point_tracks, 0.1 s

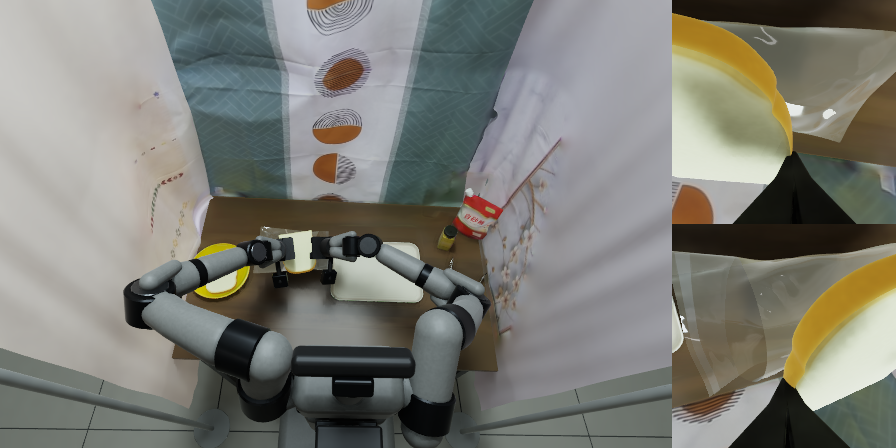R -64 79 1205, -45 9 89, -89 -3 -45, 0. L -176 83 1191, -3 6 100, -99 13 -4, 0. Camera 1186, 1 -53 -85
0: (332.7, 247.3, 1.099)
1: (319.0, 248.5, 1.210)
2: (313.2, 248.5, 1.201)
10: (275.4, 250.5, 1.072)
11: (277.3, 250.6, 1.191)
12: (283.6, 249.8, 1.192)

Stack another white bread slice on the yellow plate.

0: (312.0, 250.7, 1.105)
1: (298.3, 251.9, 1.214)
2: (292.6, 251.8, 1.204)
10: (257.0, 256.2, 1.076)
11: (259.3, 256.1, 1.195)
12: (265.6, 255.2, 1.196)
